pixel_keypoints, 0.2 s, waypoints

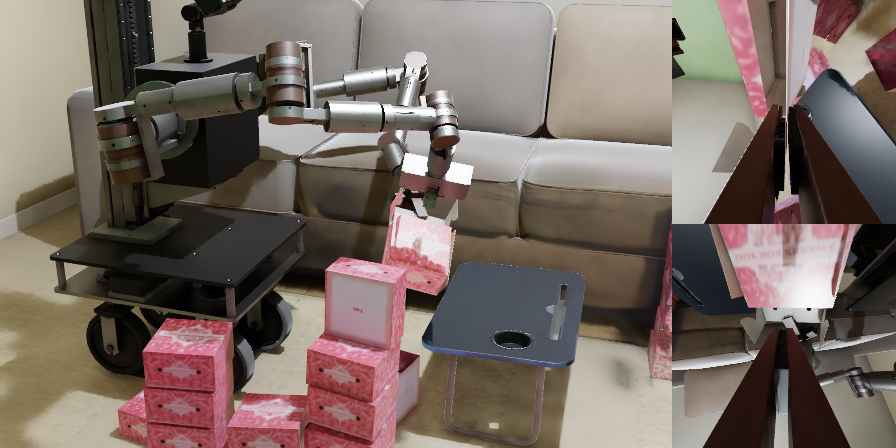R 212 -62 1780, 2 36 93, -97 -21 10, 0. L 209 -22 1966, 24 71 -66, -24 71 66, 3. Camera 1142, 0 -94 -34

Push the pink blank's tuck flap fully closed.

R600423508598460507589457507 L569438500584490499585484501
